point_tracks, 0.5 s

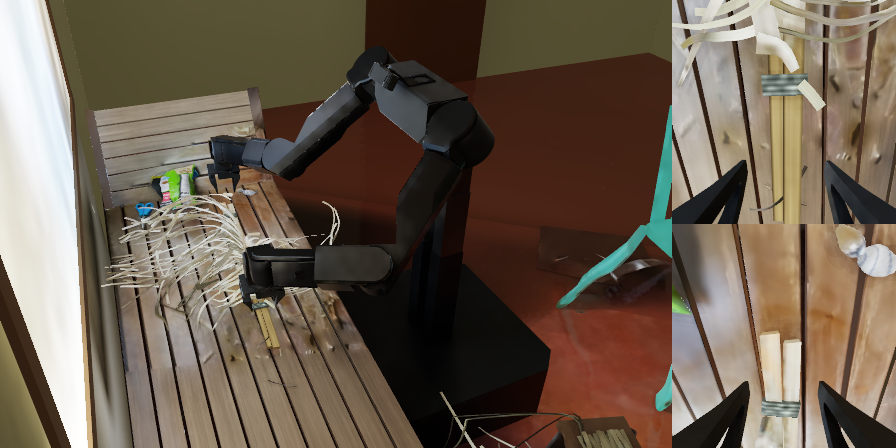R -373 -116 2166, 0 82 57, 96 -16 23, 53. L -185 204 1624, -3 73 68, 96 -17 22, 57. Base. Camera 1216, 0 -83 -56
0: (222.1, 158.5, 2.098)
1: (214.8, 191.4, 2.158)
2: (236.3, 188.3, 2.175)
10: (260.6, 271.9, 1.543)
11: (278.1, 301.4, 1.632)
12: (248.1, 307.3, 1.615)
base: (0.000, 0.000, 0.000)

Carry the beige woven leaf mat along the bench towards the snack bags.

0: (221.8, 158.4, 2.096)
1: (214.4, 191.3, 2.156)
2: (236.0, 188.2, 2.173)
10: (260.5, 271.8, 1.541)
11: (278.1, 301.3, 1.631)
12: (247.7, 307.3, 1.614)
